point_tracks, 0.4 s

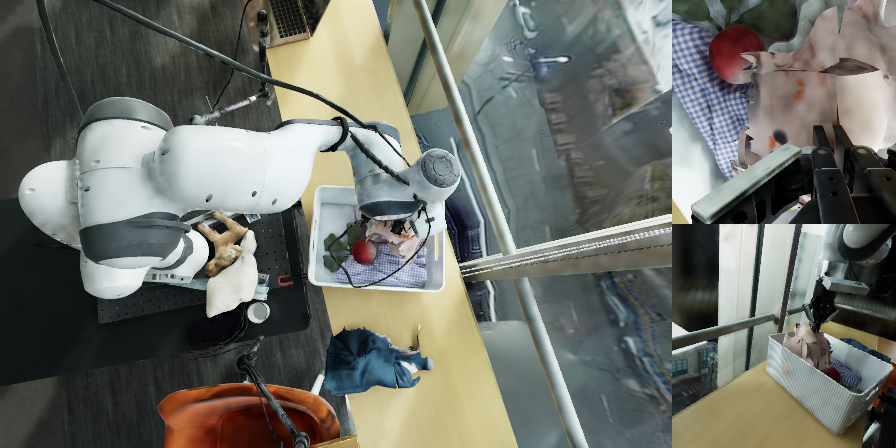R 168 -18 865, 0 21 98, 42 -89 19, 9. Camera 1075, 0 -20 -98
0: (409.1, 205.1, 0.748)
1: (397.0, 222.0, 0.863)
2: (401.2, 212.3, 0.868)

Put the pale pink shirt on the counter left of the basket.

0: (408.5, 160.8, 0.635)
1: (396.0, 185.4, 0.751)
2: (397.8, 177.4, 0.755)
